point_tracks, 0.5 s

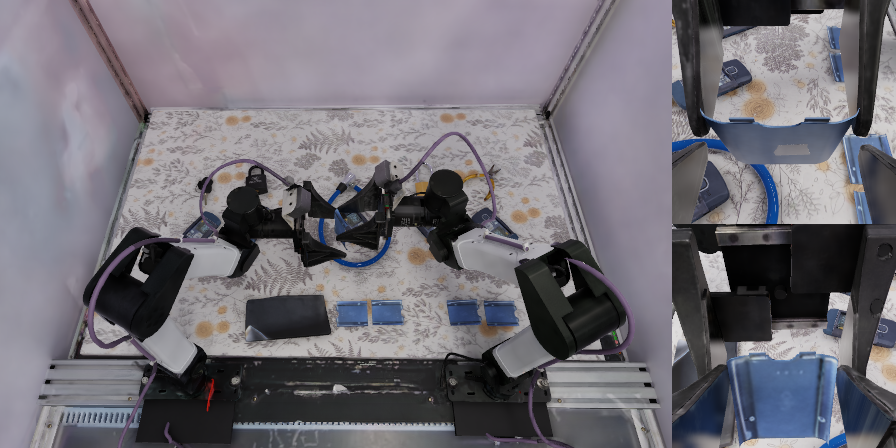R 14 -5 852, -100 0 1, 1 -85 53, 58. L 9 18 888, 100 0 -1, 0 85 -52, 82. Camera 950, -2 -50 -86
0: (406.2, 221.6, 0.851)
1: (343.3, 239.2, 0.832)
2: (343.3, 204.8, 0.873)
10: (280.2, 233.3, 0.889)
11: (340.5, 256.0, 0.861)
12: (340.4, 211.8, 0.915)

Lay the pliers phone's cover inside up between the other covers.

0: (423.4, 236.3, 0.849)
1: (359.9, 243.1, 0.856)
2: (361.1, 227.4, 0.877)
10: (260.8, 233.5, 0.890)
11: (320.5, 256.6, 0.862)
12: (321.4, 211.2, 0.917)
